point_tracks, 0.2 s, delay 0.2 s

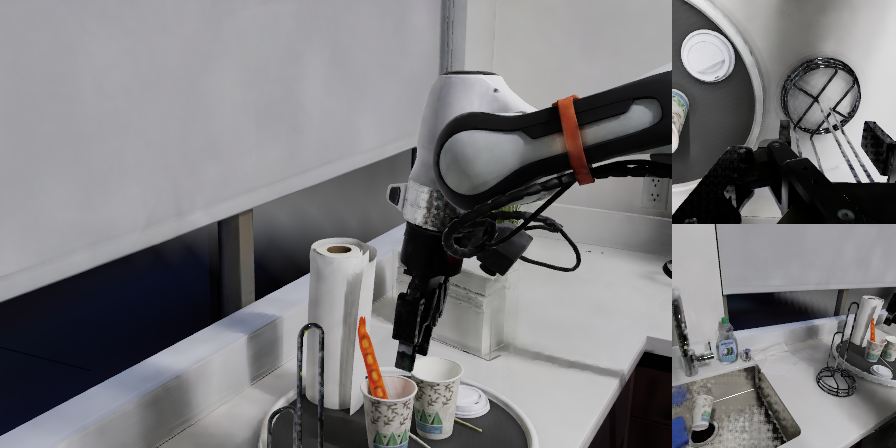R 92 159 1011, -16 95 26, -39 18 -90, 53. Camera 733, 0 -96 -28
0: (431.1, 262.1, 0.980)
1: (421.4, 346.1, 1.044)
2: (402.8, 365.6, 0.978)

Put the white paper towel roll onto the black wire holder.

0: (461.0, 208.0, 1.026)
1: (445.6, 285.9, 1.100)
2: (423.6, 302.1, 1.038)
